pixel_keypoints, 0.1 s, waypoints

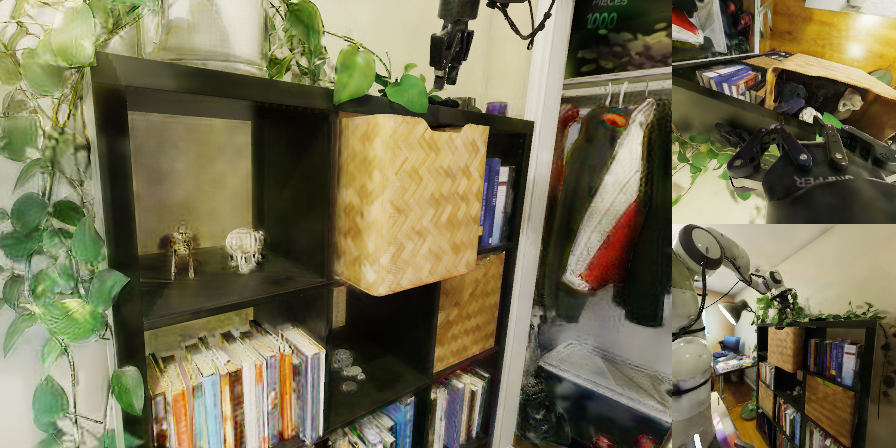R 228 -295 749, -1 84 55, -65 41 -64, 54. Camera 257, 3 -98 -19

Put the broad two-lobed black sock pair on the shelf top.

R625189488622285486606294491
